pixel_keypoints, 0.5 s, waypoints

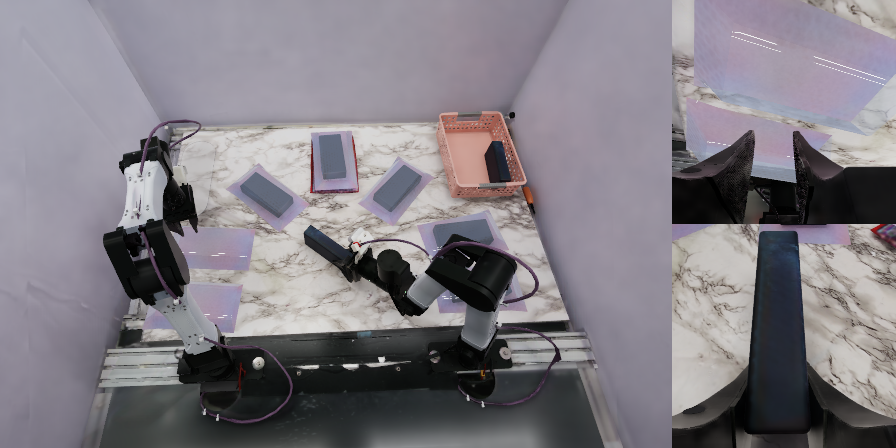R 11 88 1002, -78 -42 47, 61 -69 39, 34. L -384 7 953, -3 42 91, 95 -26 15, 30. Camera 959, 1 -49 -87

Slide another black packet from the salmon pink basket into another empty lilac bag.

R540566455500539462504530447 L335472500361501499345507501
